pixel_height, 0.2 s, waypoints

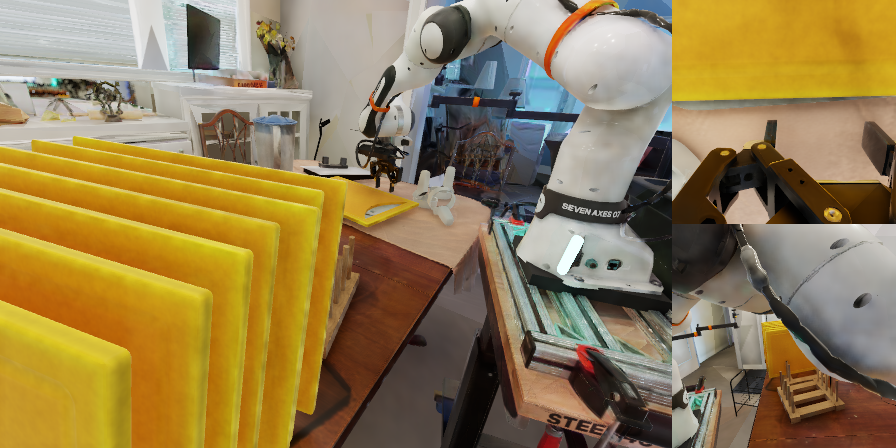R 220 383 1224, 8 100 4, -70 3 71, 66. Camera 420, 3 41 91, 100 -7 0

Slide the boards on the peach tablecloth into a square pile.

R383193016503501500501
